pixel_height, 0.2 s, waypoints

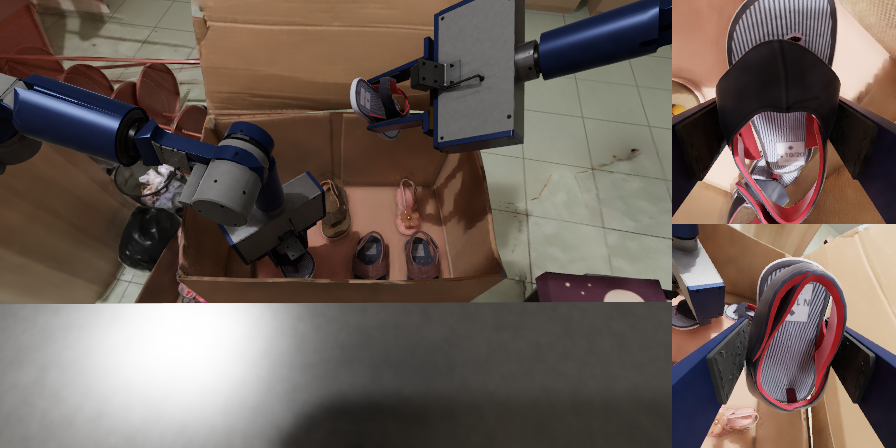R 60 319 346, -74 60 31, 1 -46 89, 54. L -93 569 233, 0 100 1, -81 1 -58, 59. Base. Head 0 63. Camera 628, 0 89 45, 100 0 0

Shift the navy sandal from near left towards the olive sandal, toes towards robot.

R380105309500500500459 L291250059500505500460 B500500500 E500499
